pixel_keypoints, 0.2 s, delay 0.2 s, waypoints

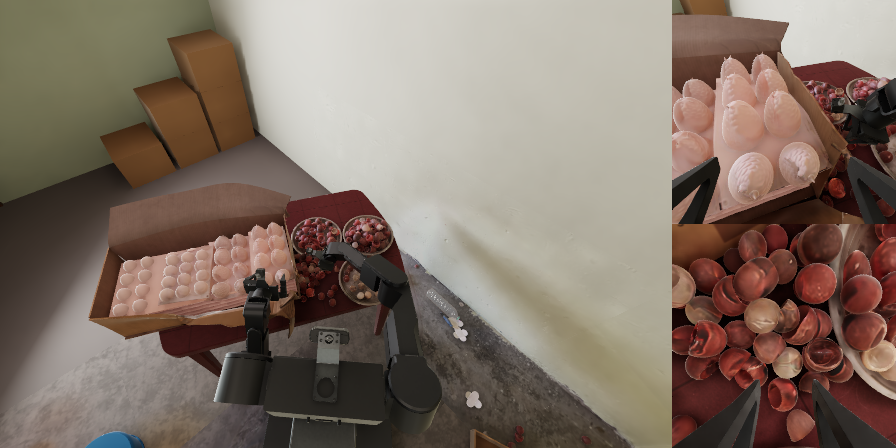R -58 193 1314, -28 46 84, 25 -81 53, 40. L -244 193 1023, 4 -50 87, 100 4 -3, 99. Camera 1204, 1 -63 -78

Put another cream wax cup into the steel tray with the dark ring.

R495548504486568506489555501
